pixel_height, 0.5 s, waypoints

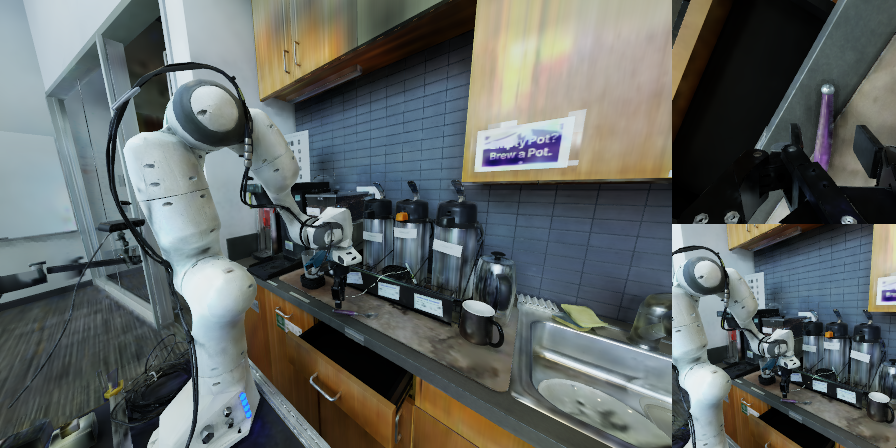R 5 420 699, 0 100 1, 25 -1 97, 44. Camera 625, 0 19 98, 100 2 0

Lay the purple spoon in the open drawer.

R342303197499498501501
